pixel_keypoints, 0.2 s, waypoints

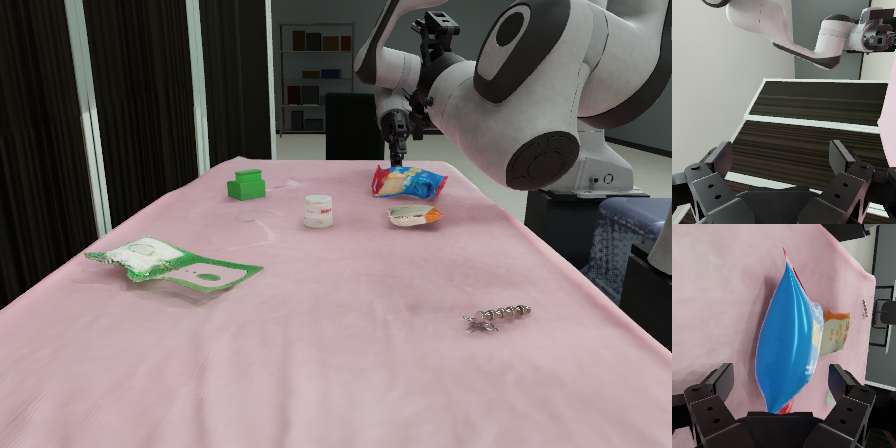R 158 -147 1175, 2 79 -61, -1 -61 -79, 80. L 114 -241 703, -23 -56 79, -7 82 57, 85. Camera 266, 0 -96 -30

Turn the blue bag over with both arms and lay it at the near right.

R559322507561390507566344508 L612296500572309502583196498
